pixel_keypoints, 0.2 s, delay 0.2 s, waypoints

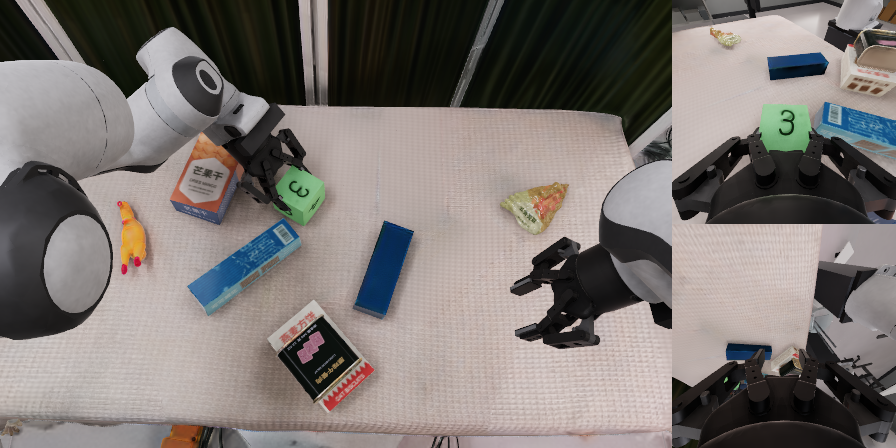R 252 114 655, -48 44 75, -9 83 -55, 54. L -74 -60 888, 59 63 50, -53 77 -35, 57. Camera 837, 0 -39 -92

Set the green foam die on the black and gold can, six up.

R768579500685592498691665502 L412359462453444473465421457
